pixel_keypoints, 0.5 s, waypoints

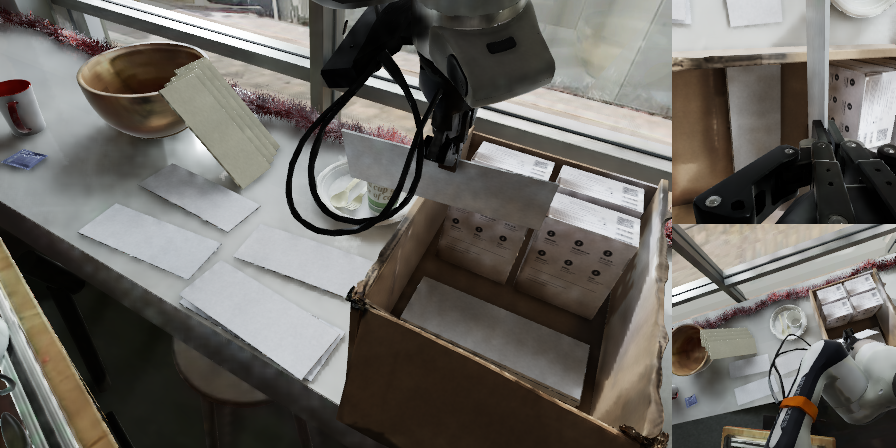R 131 -75 526, 14 50 85, 47 -79 39, 5. Camera 603, 2 -74 -68

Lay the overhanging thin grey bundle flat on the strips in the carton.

R751317474709450473714431473
